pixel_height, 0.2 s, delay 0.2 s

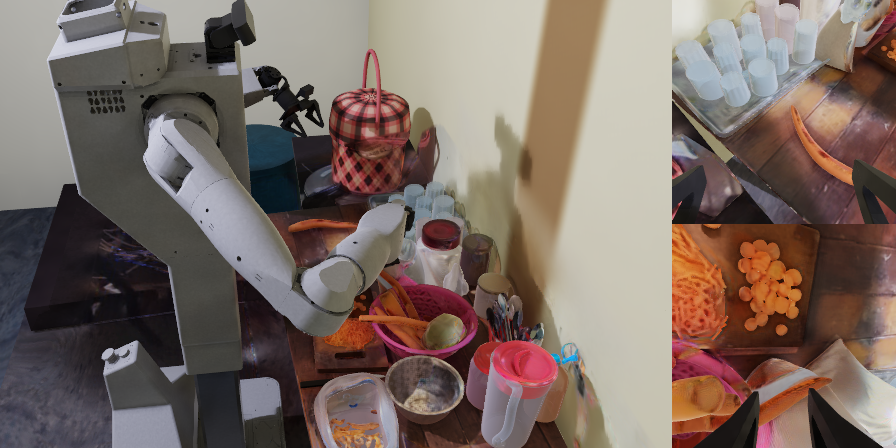R 93 1133 1471, -24 91 34, -22 -39 89, 30. L -74 1029 2030, 65 58 -49, -60 -1 -80, 89. Camera 1316, 0 56 83, 100 0 0

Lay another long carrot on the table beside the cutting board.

R380281170499504499501 L312129287
